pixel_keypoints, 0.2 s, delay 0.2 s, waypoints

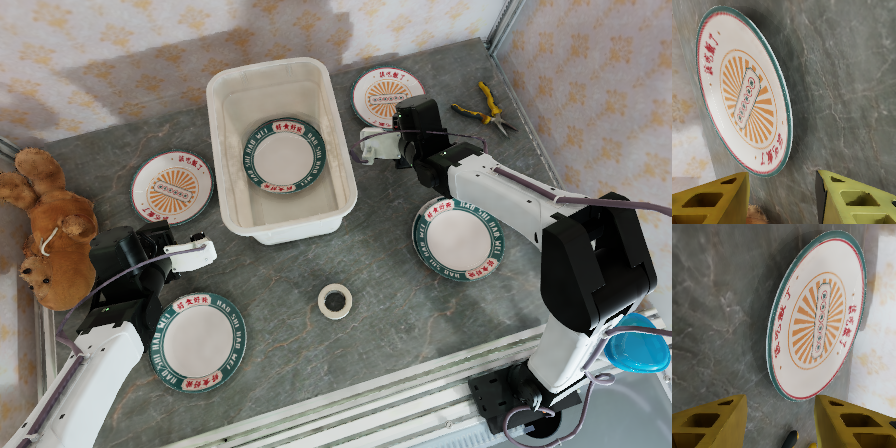R 140 -196 777, -9 -47 88, -8 -87 -48, 35. L -327 24 707, -15 -46 87, 14 87 48, 34. Camera 753, 0 -30 -95

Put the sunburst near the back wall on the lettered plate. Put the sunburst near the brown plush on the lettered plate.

R579387522564384521564342518 L317564522340533520329495517
